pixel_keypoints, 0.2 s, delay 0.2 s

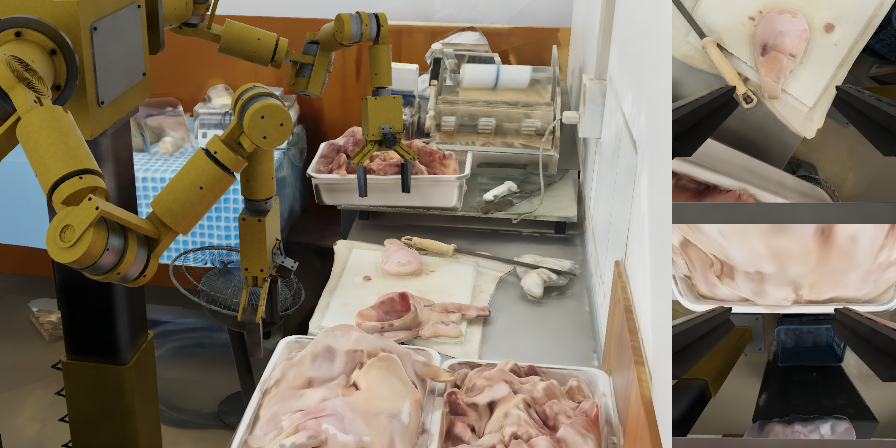R -109 179 1484, 1 91 40, -18 40 -90, 91. L 109 -59 2156, 4 99 15, -93 9 -35, 91. Camera 940, 0 -92 -40

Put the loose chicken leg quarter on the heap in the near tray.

R426570500438648500420703500 L560415505535496509584495493
